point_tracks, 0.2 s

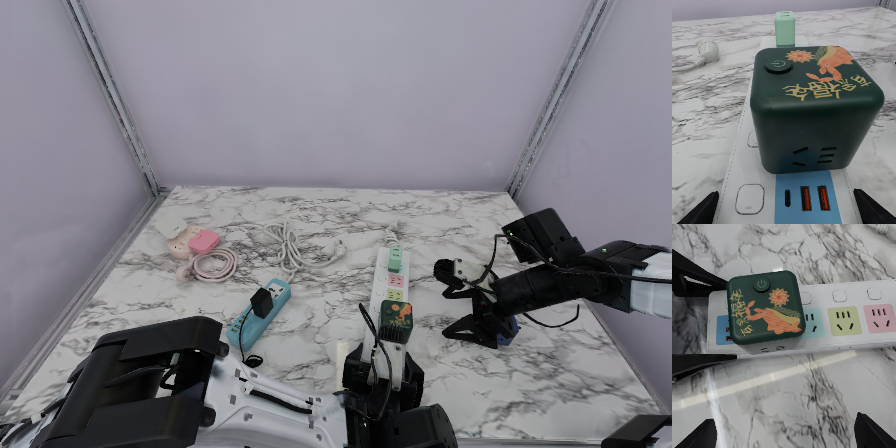R 201 157 541, -65 44 62, 28 -62 73, 78. L 87 239 566, 19 -35 92, 98 14 -15, 78. Camera 575, 2 -76 -65
0: (520.4, 292.6, 0.466)
1: (450.5, 338.5, 0.505)
2: (450.8, 291.7, 0.577)
10: (379.5, 414.3, 0.456)
11: (410.8, 360.1, 0.558)
12: (357.2, 349.0, 0.573)

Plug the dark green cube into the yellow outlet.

0: (509.2, 297.2, 0.477)
1: (433.0, 332.0, 0.507)
2: (434.7, 285.4, 0.576)
10: (377.9, 415.2, 0.459)
11: (397.9, 360.1, 0.565)
12: (366.9, 353.2, 0.574)
